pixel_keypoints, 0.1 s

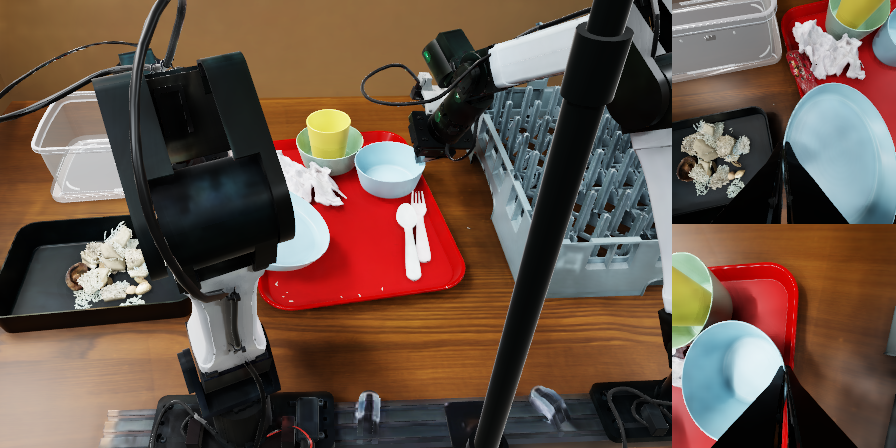R 146 -116 993, -28 38 88, 95 -2 31, 4. L -180 -38 794, 6 29 95, 100 4 -8, 4. Camera 626, 0 -75 -67

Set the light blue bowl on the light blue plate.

R619322480580377485589378483 L385450545429477536417481540
